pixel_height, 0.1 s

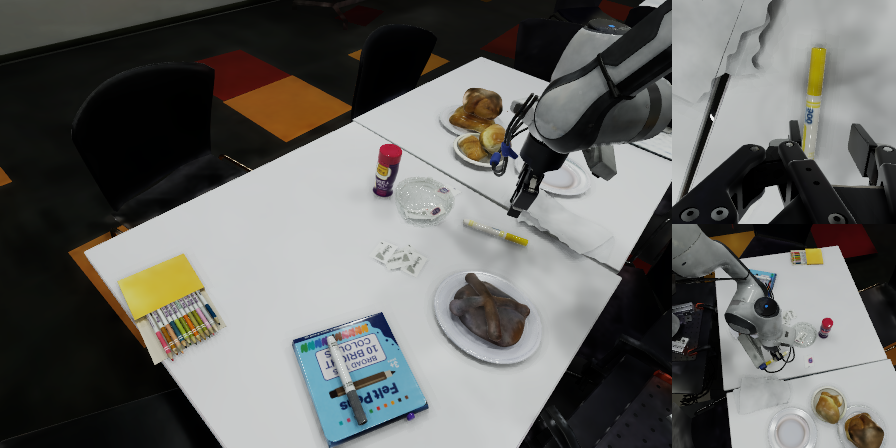R 400 526 596, 0 100 0, -41 0 -91, 42. Camera 618, 5 71 70, 100 -7 0

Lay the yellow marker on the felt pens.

R515207088500500500499
